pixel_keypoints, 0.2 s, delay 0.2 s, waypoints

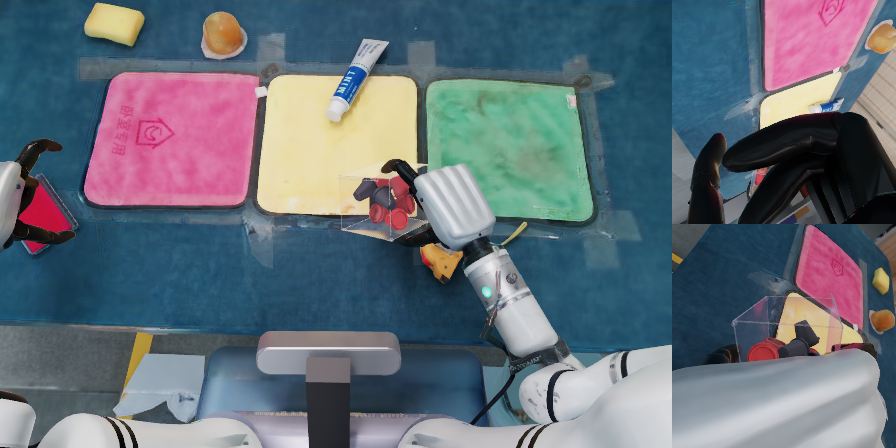R 85 -26 808, -73 4 68, -19 -97 -15, 87, tips -13 78 142, -19 150 150, -26 80 93, -40 82 78, -56 82 70. L -357 -38 746, 57 -13 81, -8 -99 -10, 101, tips 17 70 144, 29 160 145, 28 79 83, 42 83 73, 66 79 80. Camera 874, -2 -41 -91

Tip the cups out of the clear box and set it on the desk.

R561412519526490529493425536t500500500i500500500
